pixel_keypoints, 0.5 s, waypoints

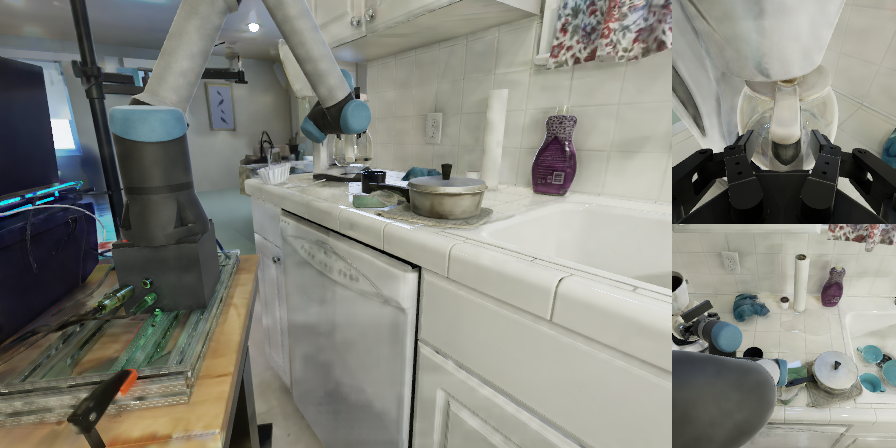R 45 -310 1144, 13 23 96, 99 2 -14, 55. Camera 184, -2 -96 -28

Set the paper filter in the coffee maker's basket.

R503308429498341436517341437
